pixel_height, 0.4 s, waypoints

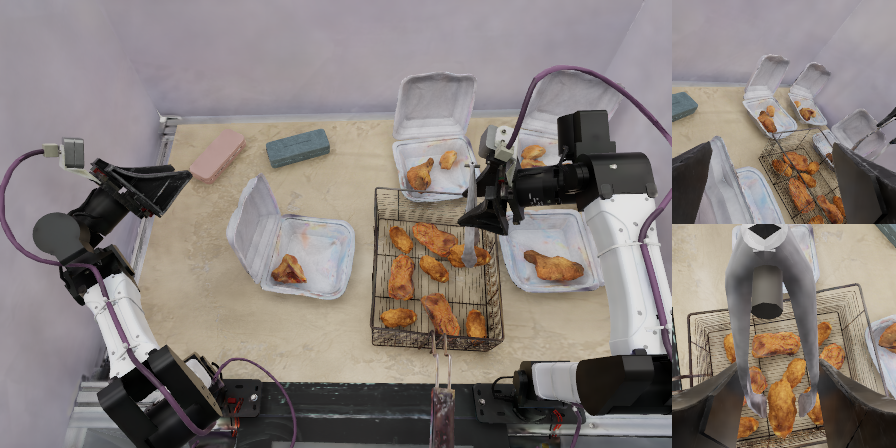R 179 661 408, -87 45 23, 25 0 97, 51. L -302 609 457, 61 -13 78, 60 -57 -56, 87. Camera 986, -5 87 50, 100 5 0

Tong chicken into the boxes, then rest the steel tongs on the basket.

R468206327498502496475 L172172376500500500501
